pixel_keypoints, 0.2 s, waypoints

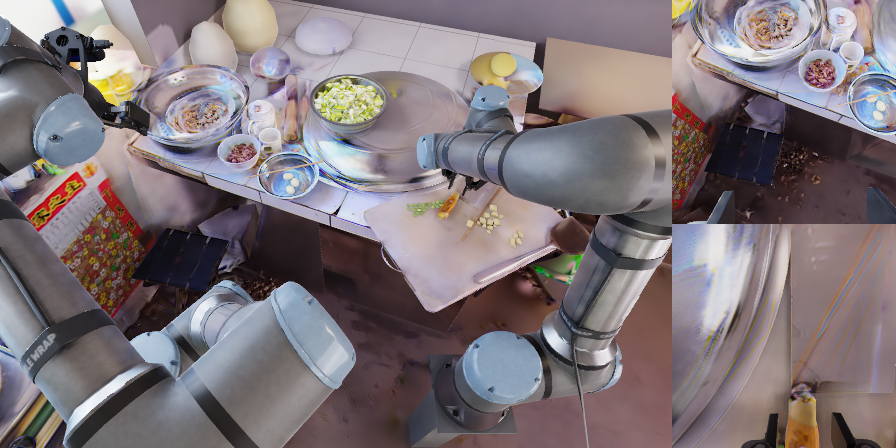R 348 -103 1133, 1 57 82, 82 47 -34, 40. L -399 -172 741, 1 11 99, 100 -2 -1, 88. Camera 940, -1 -57 -82

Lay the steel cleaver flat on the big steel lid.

R630409517609445516631459514
